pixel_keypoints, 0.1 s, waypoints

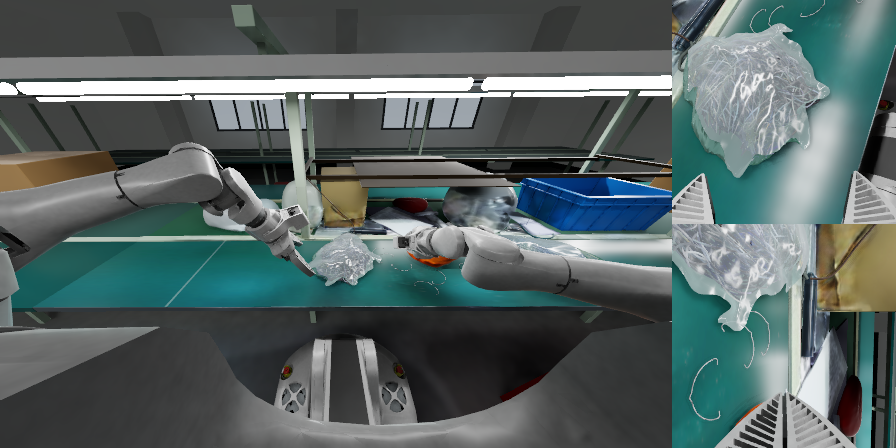R 266 71 725, 0 10 100, -1 -99 10, 0. L -104 115 634, 35 54 77, 41 65 -64, 119. Base. Camera 580, -1 -87 -49

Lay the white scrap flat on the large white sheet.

R582527500568531500568524500 L450526500475574505464531495 B521488500
